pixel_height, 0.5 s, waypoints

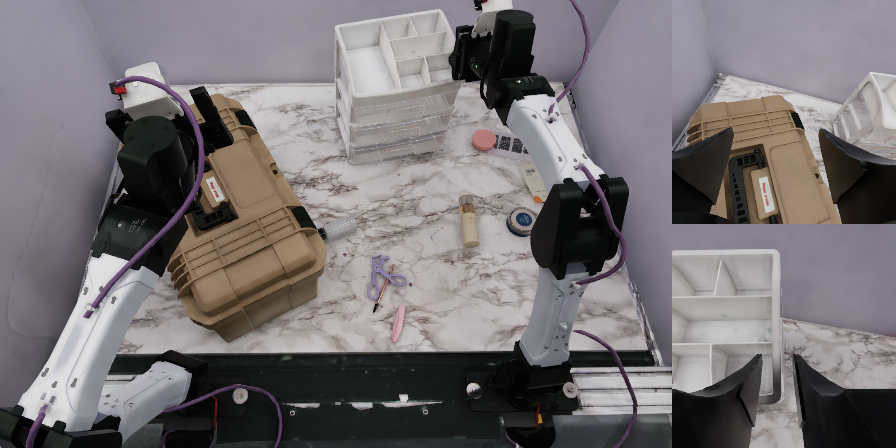R 250 693 772, -21 33 92, 98 0 22, 30. L -232 568 504, -17 8 98, 97 -18 19, 87. Camera 952, 0 87 49, 100 0 0

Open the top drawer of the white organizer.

R469074278499499499501 L183116384
